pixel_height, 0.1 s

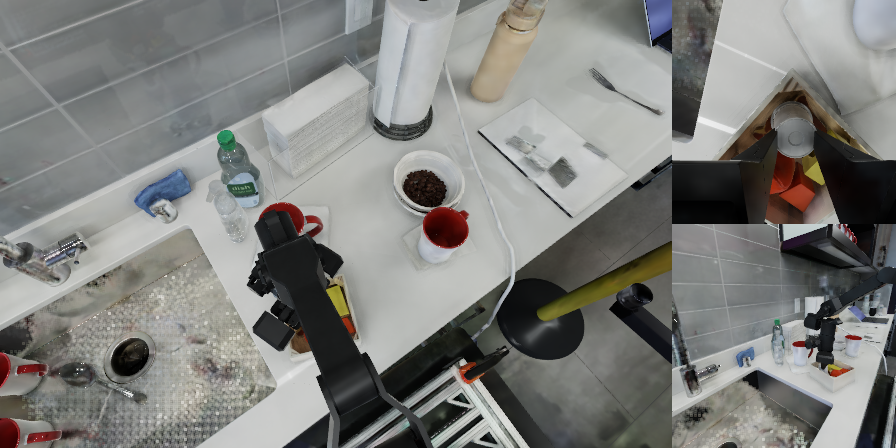R -63 688 168, -5 100 4, 55 -1 83, 29. Camera 750, 0 90 44, 100 0 0

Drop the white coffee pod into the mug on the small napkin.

R302302070500500500497
